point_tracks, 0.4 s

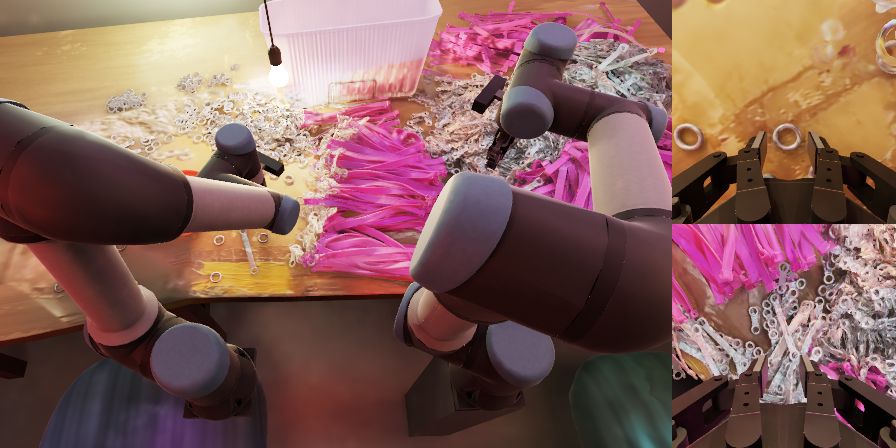R 357 -149 919, 2 52 86, 61 -68 40, 30. L -199 -24 1083, 2 52 86, 84 45 -29, 38. Camera 942, -2 -51 -86
0: (515.8, 117.1, 0.816)
1: (491.7, 164.0, 0.909)
2: (501.9, 150.1, 0.929)
10: (250.8, 187.4, 0.980)
11: (268.8, 219.6, 1.074)
12: (251.2, 209.8, 1.091)

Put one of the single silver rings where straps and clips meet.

0: (515.8, 117.1, 0.816)
1: (491.6, 164.0, 0.909)
2: (502.0, 150.0, 0.929)
10: (251.3, 189.0, 0.985)
11: (269.1, 220.8, 1.079)
12: (251.6, 211.0, 1.096)
